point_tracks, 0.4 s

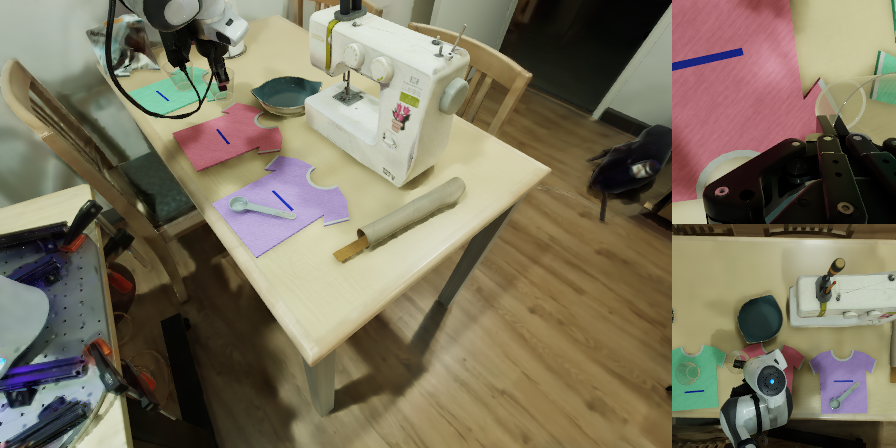R -306 -371 870, -14 37 92, -41 -87 29, 4. Camera 552, 1 -62 -78
0: (212.4, 46.2, 0.760)
1: (223.2, 88.7, 0.866)
2: (220.5, 82.2, 0.873)

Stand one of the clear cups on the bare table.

0: (223.3, 35.4, 0.803)
1: (232.2, 77.8, 0.908)
2: (230.2, 72.8, 0.914)
